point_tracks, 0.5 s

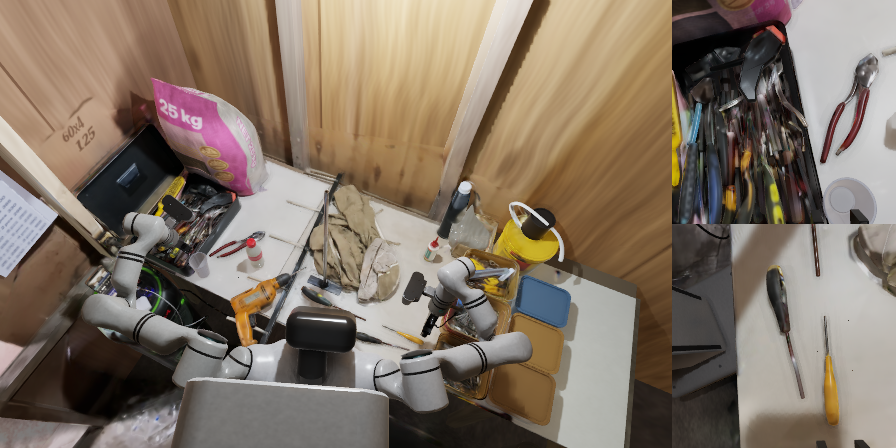R 276 322 1257, -8 64 76, 44 -67 60, 27. L -486 67 1312, -3 20 98, 80 59 -10, 28. Camera 1373, 2 -51 -86
0: (436.4, 310.3, 1.165)
1: (423.5, 335.4, 1.242)
2: (428.2, 322.8, 1.271)
10: (170.9, 238.8, 1.195)
11: (190.3, 249.5, 1.310)
12: (178.8, 240.5, 1.315)

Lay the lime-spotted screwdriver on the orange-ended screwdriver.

0: (436.3, 310.4, 1.165)
1: (423.5, 335.5, 1.242)
2: (428.2, 322.8, 1.271)
10: (153.4, 244.9, 1.194)
11: (172.5, 254.7, 1.310)
12: (159.5, 247.9, 1.311)
